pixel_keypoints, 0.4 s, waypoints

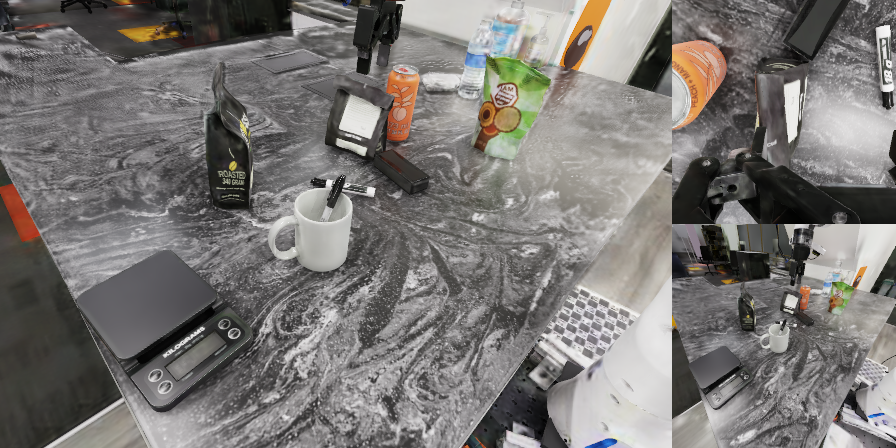R 68 -283 696, -11 81 57, -45 47 -76, 89. Camera 419, 6 -76 -65

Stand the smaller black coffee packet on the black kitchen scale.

R542157575540257562522269564
